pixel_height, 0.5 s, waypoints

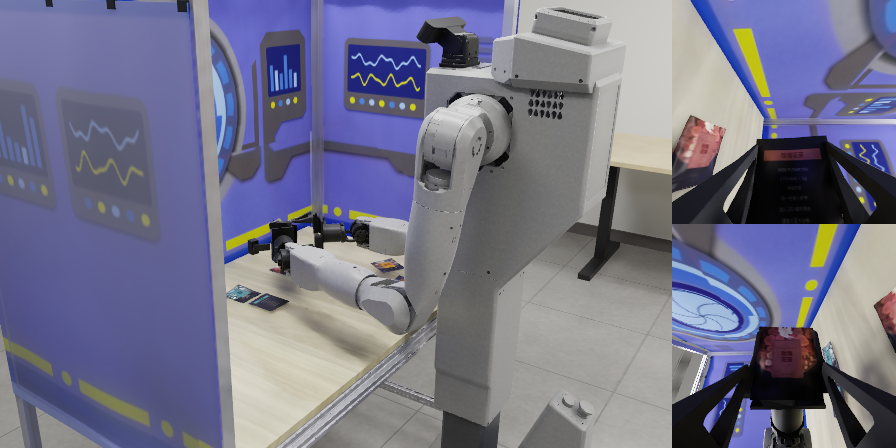R -130 740 1931, -100 1 -8, 1 100 -1, 87. L -179 743 1948, -25 0 97, -1 -100 0, 75. Camera 884, 0 34 94, 100 0 0

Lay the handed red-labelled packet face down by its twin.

R298234144501501500502 L277235140498500503494
